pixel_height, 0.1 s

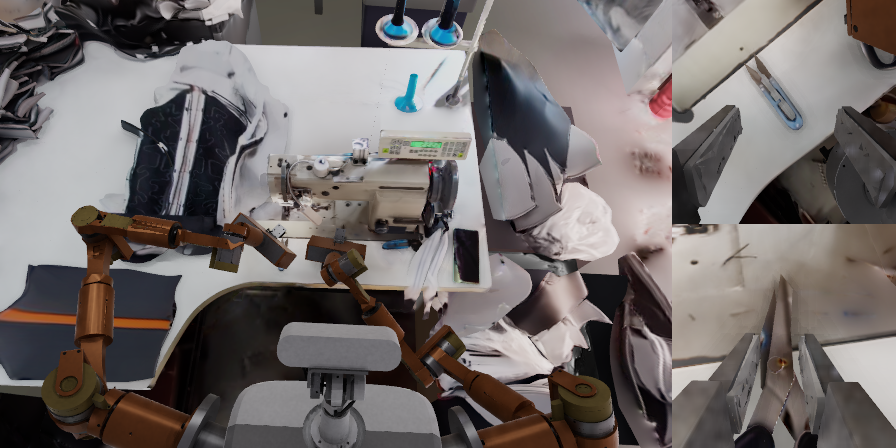R 35 1216 512, 12 75 65, 98 1 -18, 19. L -135 1114 447, 21 95 25, 76 0 -65, 46. Camera 1235, 2 91 42, 100 -2 0

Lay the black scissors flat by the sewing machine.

R340239020500501500539 L277249116500500500501
